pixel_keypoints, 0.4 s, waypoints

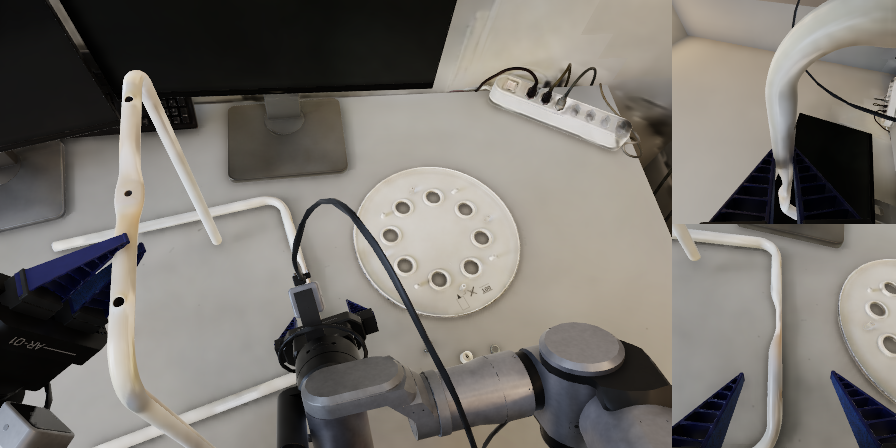R -24 146 797, -13 -32 94, 95 -31 3, 90. L -173 22 400, 80 -60 -2, 34 43 84, 18. Camera 838, 0 -46 -89

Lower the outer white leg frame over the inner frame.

R482675576461625566490611564 L180667499302546482285533519
